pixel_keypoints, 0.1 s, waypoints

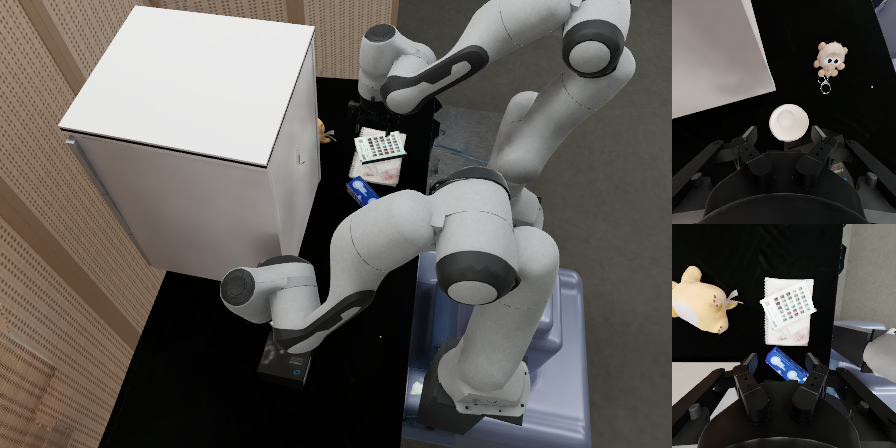R 101 -260 1472, 0 52 85, 98 17 -10, 75. L -144 216 1273, 11 31 95, 89 39 -23, 85. Camera 1317, 0 -52 -85

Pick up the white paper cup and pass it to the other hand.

R538315500518357500555366500 L433625501465651500424623501
